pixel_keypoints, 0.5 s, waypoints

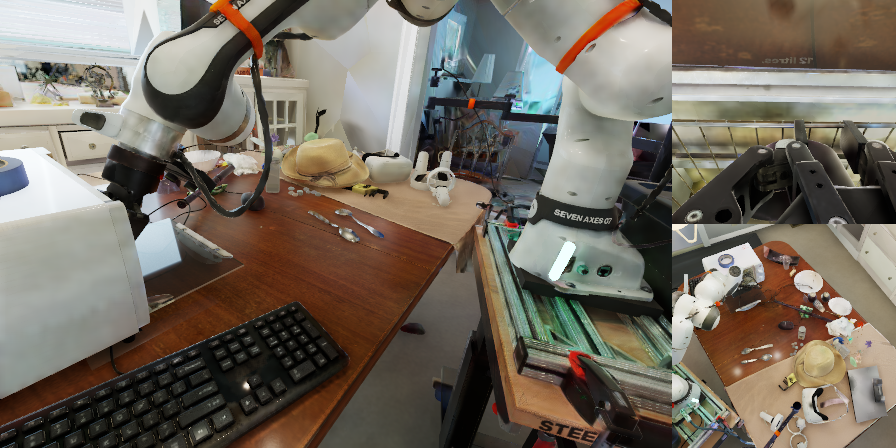R -356 48 492, -38 93 1, 77 32 -55, 31. Camera 356, 8 -91 -42

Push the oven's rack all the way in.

R298454516263551521276572516
